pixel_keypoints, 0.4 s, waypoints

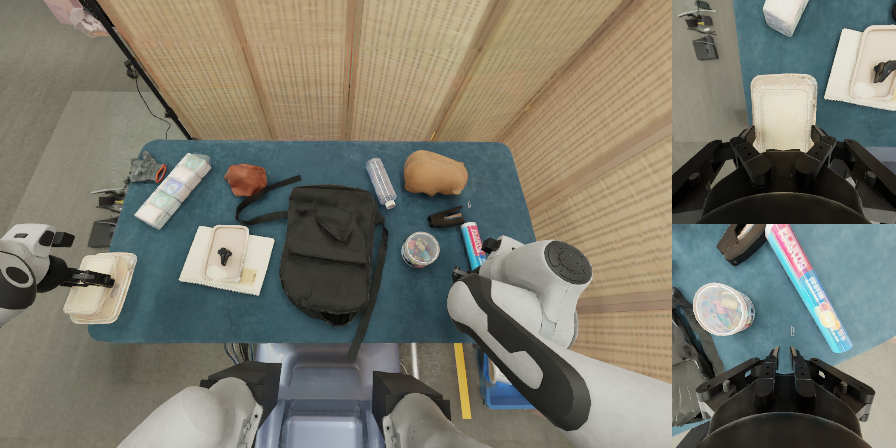R 340 166 705, -2 34 94, 88 46 -15, 18. L -596 144 651, -4 36 93, 100 2 4, 85. Camera 835, 1 -36 -93

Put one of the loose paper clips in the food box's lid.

R646593596617596581631608579
